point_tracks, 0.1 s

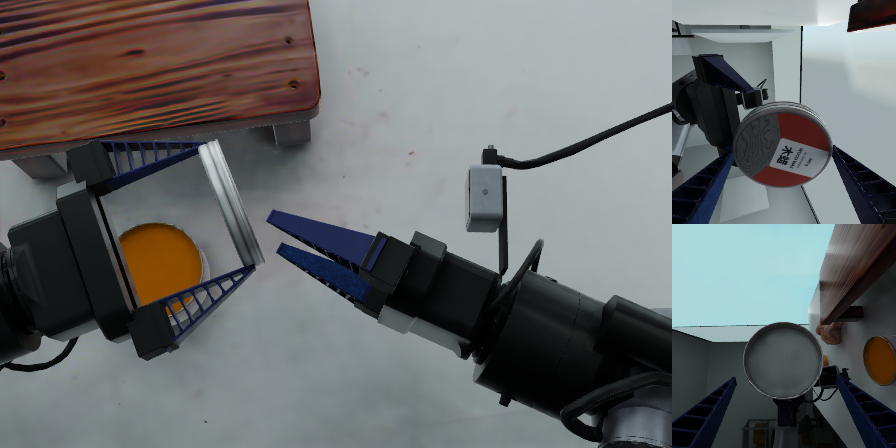R -35 9 659, -89 -45 11, 0 23 97, 102. L -85 -10 662, 93 -37 9, -38 -90 22, 97. Camera 857, 0 -24 -97
0: (436.2, 312.8, 0.646)
1: (282.8, 215.8, 0.600)
2: (291.2, 253.2, 0.719)
10: (61.5, 271.7, 0.651)
11: (191.3, 139.7, 0.675)
12: (247.7, 283.9, 0.650)

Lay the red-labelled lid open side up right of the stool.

0: (417.6, 301.2, 0.648)
1: (263.0, 203.3, 0.600)
2: (275.0, 242.8, 0.720)
10: (61.7, 271.6, 0.651)
11: (201.2, 164.1, 0.671)
12: (237.8, 258.4, 0.654)
